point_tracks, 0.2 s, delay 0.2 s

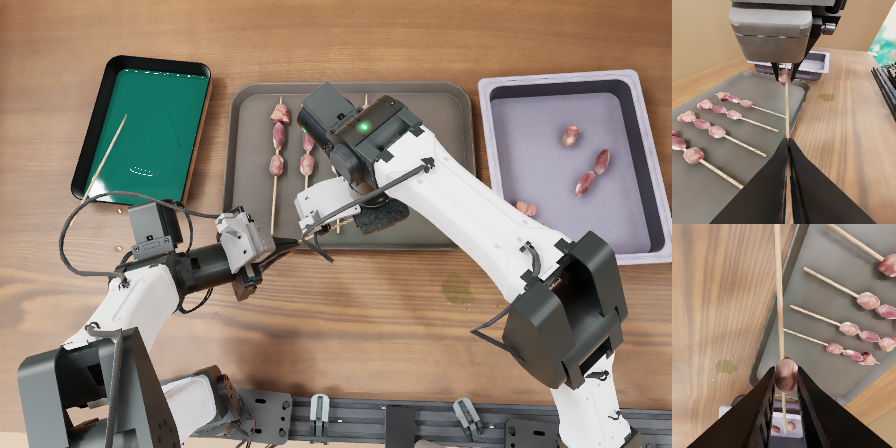R 50 -23 806, 5 26 96, -36 -90 26, 22. L -67 32 814, 89 -23 40, 37 88 -31, 3. Camera 880, -4 -30 -95
0: (371.8, 179.1, 0.690)
1: (376.7, 220.9, 0.800)
2: (365.5, 194.4, 0.811)
10: (207.0, 267.9, 0.765)
11: (291.8, 253.2, 0.810)
12: (286.4, 239.1, 0.817)

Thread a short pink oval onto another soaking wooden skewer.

0: (364.8, 184.5, 0.693)
1: (364.6, 226.1, 0.802)
2: (356.1, 206.3, 0.811)
10: (207.0, 266.6, 0.763)
11: (292.2, 250.8, 0.806)
12: (287.5, 238.3, 0.812)
